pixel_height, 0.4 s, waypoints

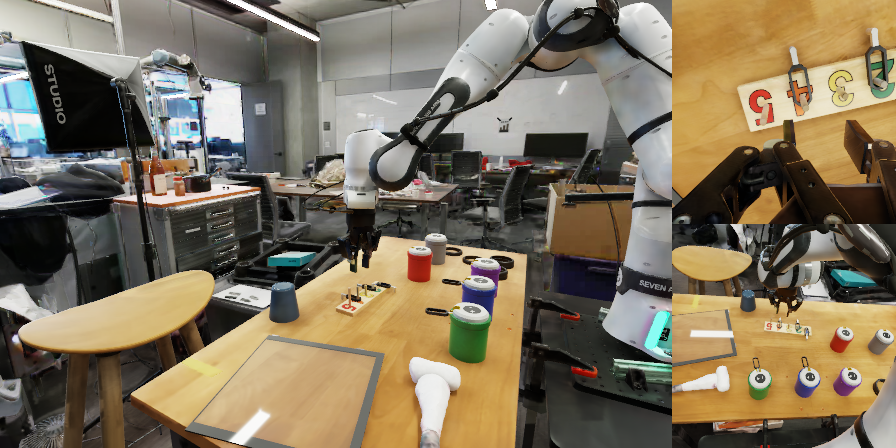R 59 315 853, -1 100 2, 75 0 66, 36. Camera 426, 0 23 97, 100 1 0

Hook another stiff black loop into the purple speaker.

R353272092498484498501
